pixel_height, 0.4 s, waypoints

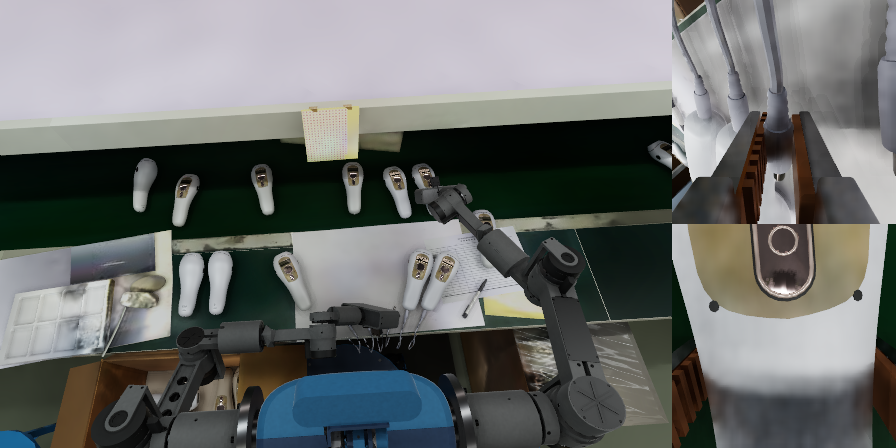R 294 1098 671, -7 85 52, 99 1 12, 51. L 139 1097 263, 66 73 19, -74 58 33, 9. Camera 1124, -2 89 46, 100 2 0

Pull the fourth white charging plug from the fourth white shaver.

R430194026500500500515 L392315027500500501511
